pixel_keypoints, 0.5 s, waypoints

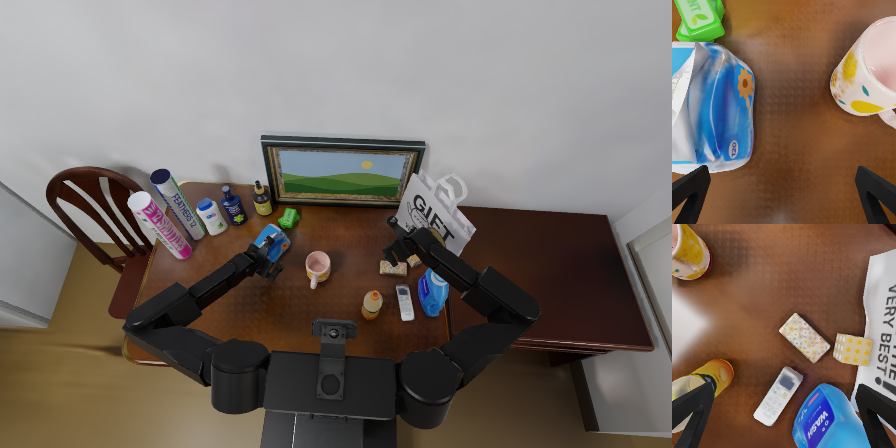R 210 87 1210, -22 23 95, 80 -51 31, 99. L -237 136 1317, 38 2 93, 79 52 -33, 99. Camera 1350, 1 -50 -87

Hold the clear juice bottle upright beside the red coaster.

R576529500547553499575523501 L448610489485621455469576470
